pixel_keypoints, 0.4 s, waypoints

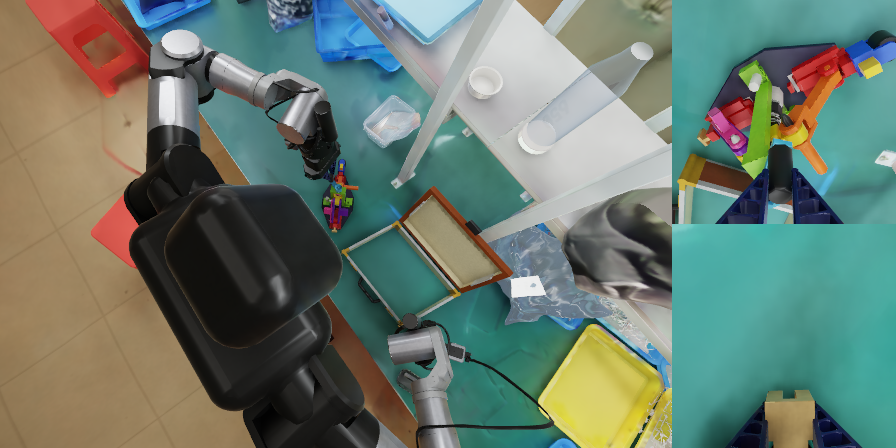R 279 364 965, 40 31 86, -27 94 -22, 26. L -18 -142 927, 14 32 94, 58 -80 19, 16. Camera 1044, 0 -23 -97

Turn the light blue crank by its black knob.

R584677500591671497590681503 L487395500497422499492432501
